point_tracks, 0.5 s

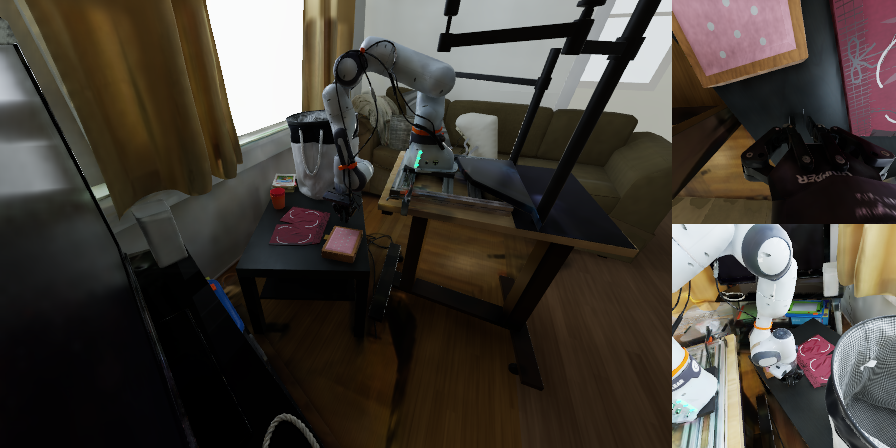R 43 -22 1340, 3 84 53, -85 -26 45, 27. Camera 744, 0 -83 -55
0: (344.0, 198.8, 1.276)
1: (348.3, 220.9, 1.330)
2: (340.4, 218.6, 1.351)

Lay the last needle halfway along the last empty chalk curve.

0: (343.8, 199.1, 1.279)
1: (347.4, 221.0, 1.335)
2: (339.6, 218.4, 1.356)
